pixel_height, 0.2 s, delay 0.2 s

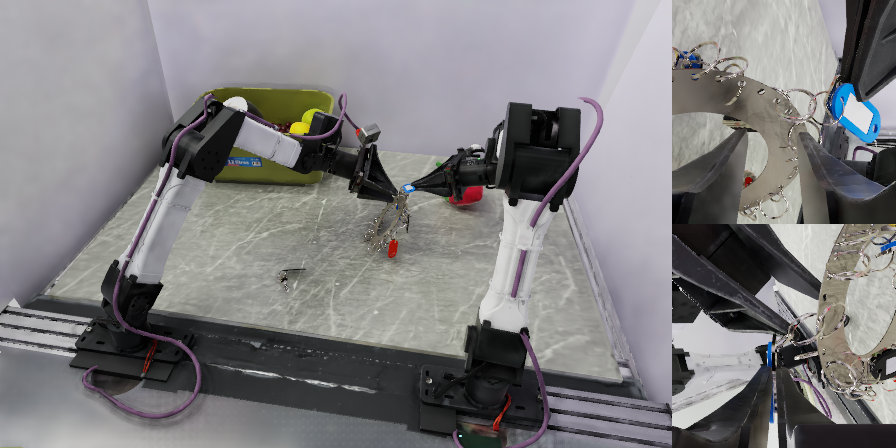R 175 550 824, -85 36 40, 28 93 -24, 4. L 119 583 840, 96 27 -10, 20 -88 -43, 29. Camera 705, 0 62 78, 100 0 0

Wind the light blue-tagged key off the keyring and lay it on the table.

R418184156500500500496 L387188128456491518506
